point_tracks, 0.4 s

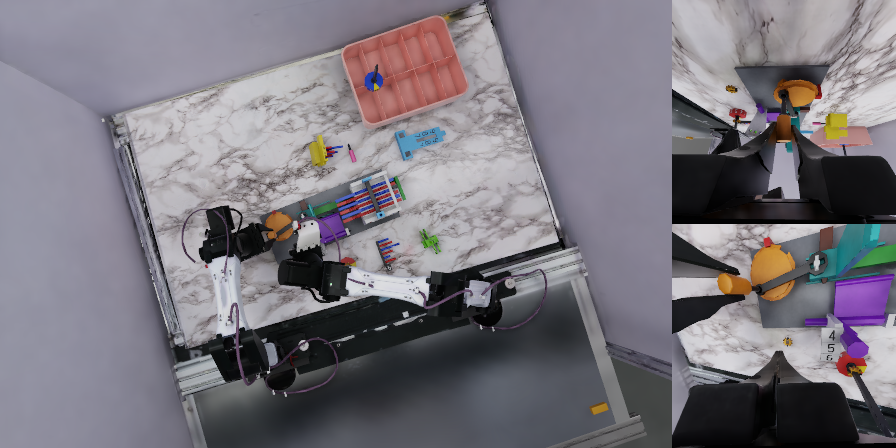R -96 97 1357, -38 -36 85, 92 -26 30, 0. L -182 34 1362, 27 -5 96, -36 -93 5, 20. Camera 1462, 0 -5 -100
0: (315.7, 280.5, 1.255)
1: (296.5, 261.3, 1.354)
2: (303.6, 259.1, 1.360)
10: (248.5, 240.5, 1.246)
11: (265.3, 229.9, 1.363)
12: (270.5, 243.7, 1.361)

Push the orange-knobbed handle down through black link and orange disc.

0: (315.7, 280.4, 1.255)
1: (296.6, 261.2, 1.354)
2: (303.6, 259.1, 1.360)
10: (249.0, 240.8, 1.251)
11: (266.9, 233.5, 1.367)
12: (269.5, 240.4, 1.366)
